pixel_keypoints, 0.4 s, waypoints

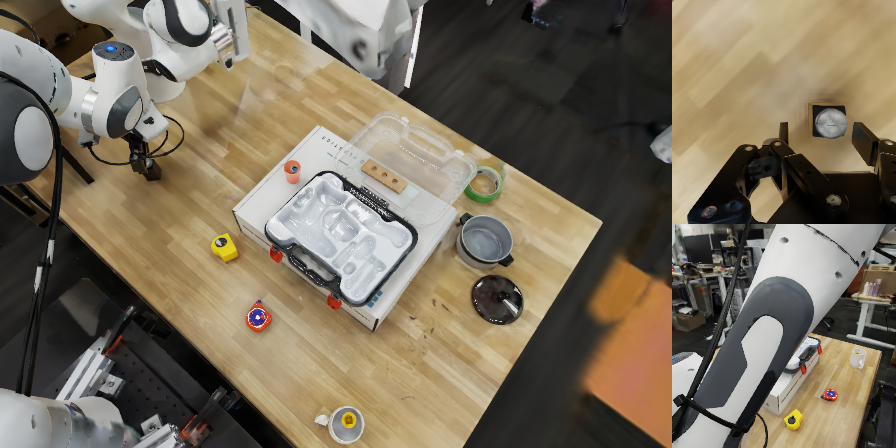R -492 -161 1103, -22 48 85, -13 -88 46, 62. Camera 1001, 1 -45 -89

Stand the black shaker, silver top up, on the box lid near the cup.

R305367535312430533315392531
